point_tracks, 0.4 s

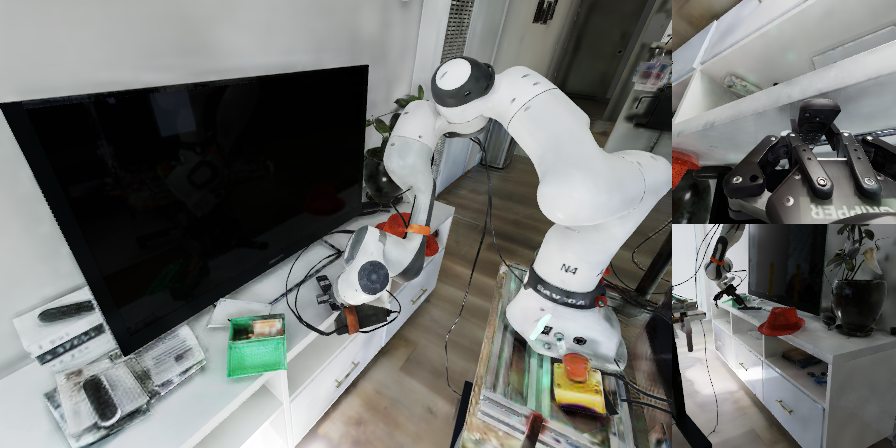R -10 223 982, -27 33 90, -93 17 -34, 38. Camera 744, 3 -84 -54
0: (344.3, 292.3, 0.873)
1: (341.4, 295.5, 0.991)
2: (323.7, 300.1, 0.972)

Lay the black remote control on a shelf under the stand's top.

0: (347.5, 286.6, 0.865)
1: (339.0, 291.5, 0.977)
2: (332.7, 293.1, 0.971)
